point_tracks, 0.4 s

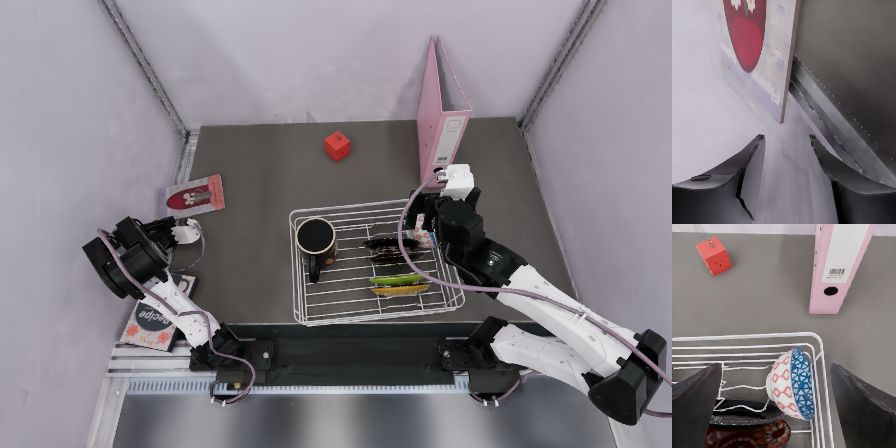R 212 -52 823, -6 -71 70, 100 -6 3, 88. L -519 9 1096, -1 -45 89, 28 86 43, 36. Camera 964, -3 -48 -88
0: (445.5, 240.8, 0.739)
1: (407.0, 202.1, 0.822)
2: (454.7, 199.5, 0.825)
10: (142.9, 247.4, 0.989)
11: (165.8, 234.9, 1.108)
12: (156.6, 218.8, 1.084)

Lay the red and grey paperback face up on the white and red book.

0: (445.5, 240.8, 0.739)
1: (407.0, 202.0, 0.821)
2: (454.8, 199.5, 0.825)
10: (147.6, 239.0, 1.016)
11: (169.2, 227.5, 1.135)
12: (160.4, 211.9, 1.111)
